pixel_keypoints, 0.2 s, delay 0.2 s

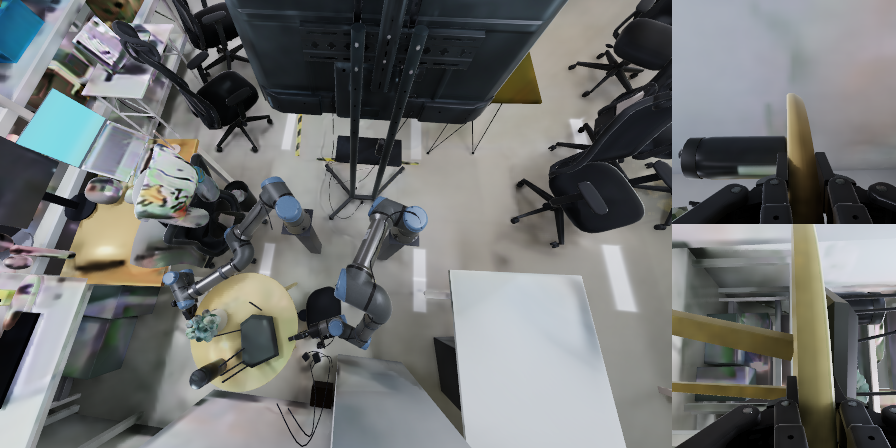R -249 634 1228, -95 30 -4, -5 -30 -95, 21. L -813 576 1272, 34 90 -29, 5 29 96, 20. Camera 2058, -5 -29 -96

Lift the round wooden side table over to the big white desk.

R475661491455671484455672497 L355618492360650485357650498
